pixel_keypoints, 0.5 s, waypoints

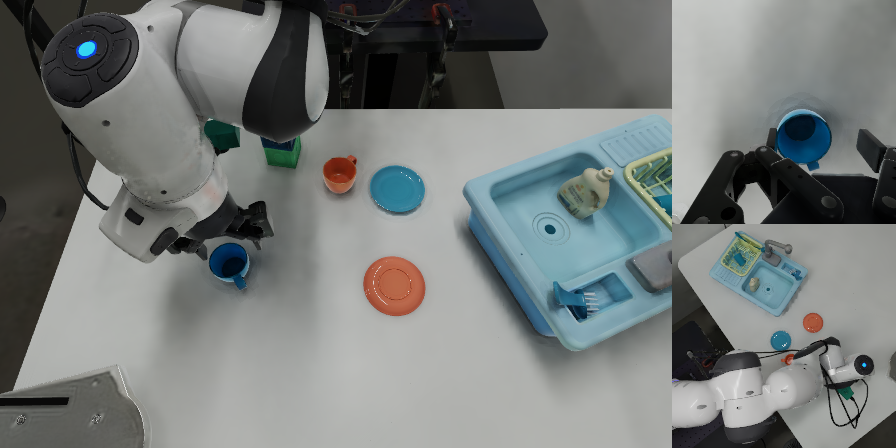R -157 37 547, 2 43 90, 98 -18 7, 79. Camera 558, 0 -46 -89

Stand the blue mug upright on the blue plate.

R371500534361561523428544527
